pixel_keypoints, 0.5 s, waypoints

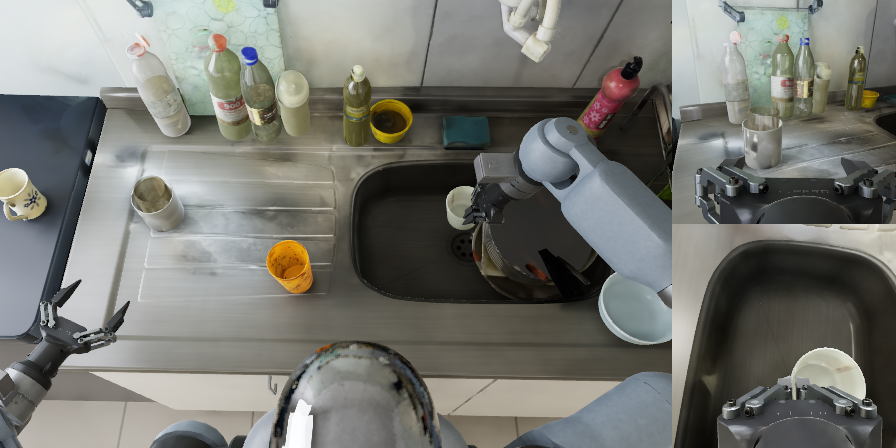R 262 -5 1085, -24 37 90, -7 -93 37, 4. L -419 120 971, 39 -68 62, 92 35 -19, 103. Camera 1209, -3 -44 -90

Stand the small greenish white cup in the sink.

R643501612618538601616526599
